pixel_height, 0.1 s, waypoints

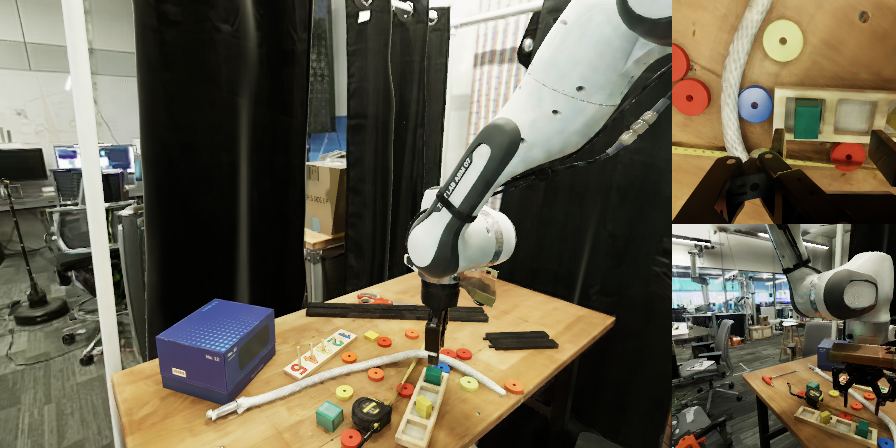R 202 447 667, 2 100 -1, -41 0 -91, 60. Camera 531, 0 25 97, 100 1 0

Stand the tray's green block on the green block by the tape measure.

R434352078501499501501
